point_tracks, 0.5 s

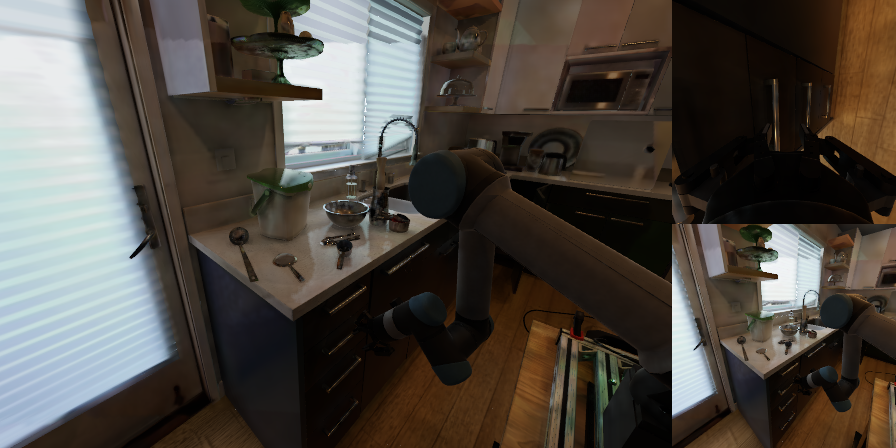R 79 349 810, -48 54 69, 55 80 -25, 44. Camera 432, 2 -93 -37
0: (386.3, 328.1, 0.728)
1: (356.2, 329.7, 0.818)
2: (368.2, 348.6, 0.803)

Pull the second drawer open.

0: (378.5, 328.5, 0.749)
1: (350.8, 331.2, 0.838)
2: (360.7, 347.0, 0.825)
